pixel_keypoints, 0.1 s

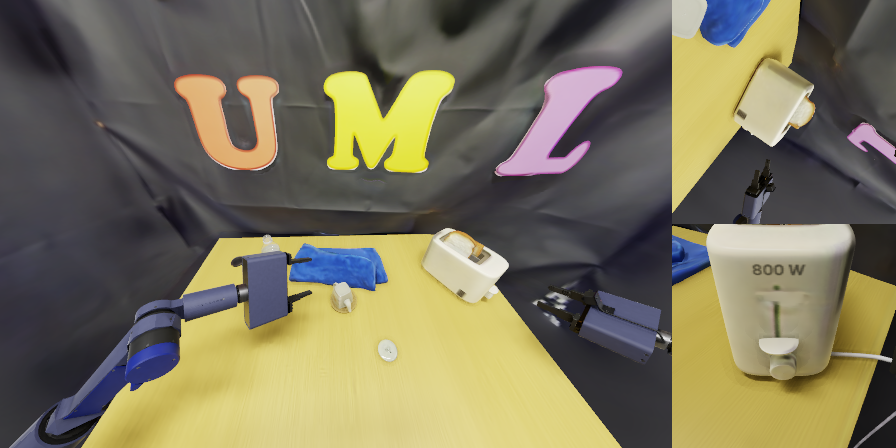R 586 200 514, -51 -23 83, 84 -35 42, 82. L -77 137 490, 77 -5 64, 0 -100 -7, 82. Base. Camera 650, 0 -78 -63

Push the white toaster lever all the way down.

done
